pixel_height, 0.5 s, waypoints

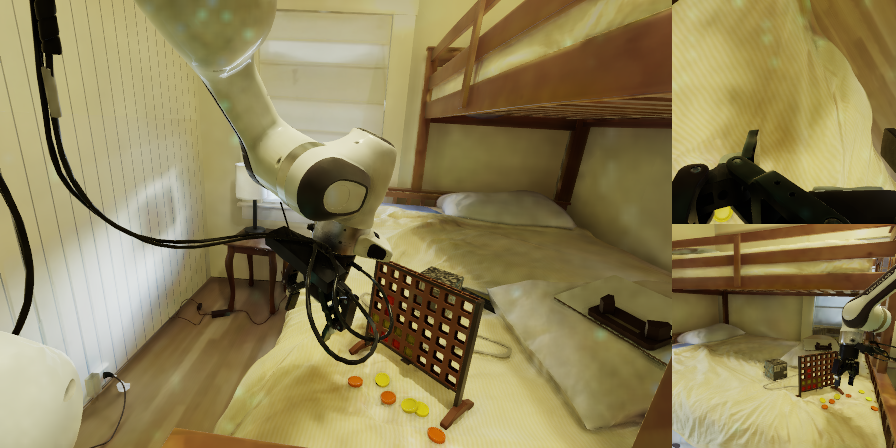R -35 352 502, -27 96 5, -74 -24 63, 88. Camera 641, 2 30 95, 100 -5 0

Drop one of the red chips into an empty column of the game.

R344340247508537455501
